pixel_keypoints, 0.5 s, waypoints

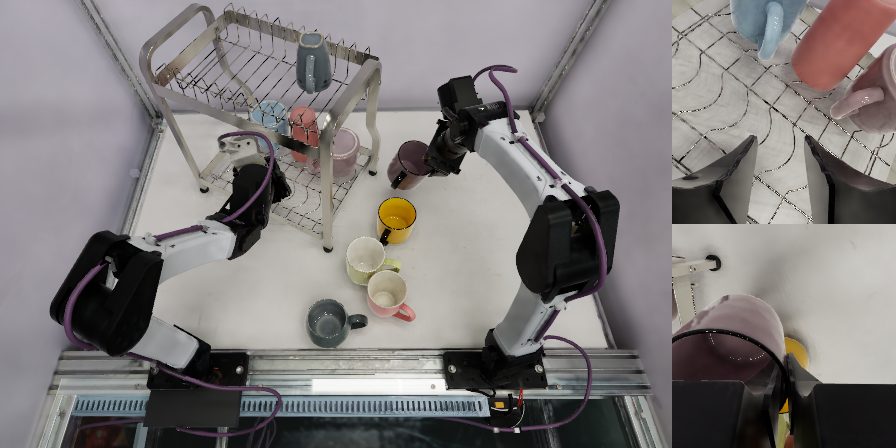R 214 -125 861, -2 3 100, 90 44 0, 5. L -147 -110 883, -1 -66 75, 95 -23 -20, 38. Camera 848, -2 -50 -87

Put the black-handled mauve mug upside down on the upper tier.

R616425424583412423589421431 L424508421455456433432472450
